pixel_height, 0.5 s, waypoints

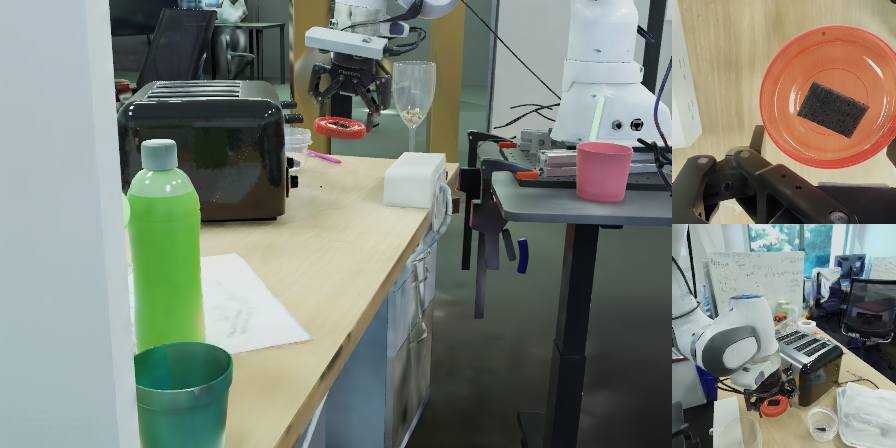R 17 246 1398, -12 99 6, -93 -14 34, 87. Camera 344, 0 29 96, 100 0 0

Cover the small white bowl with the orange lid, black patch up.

R335116108501516506480
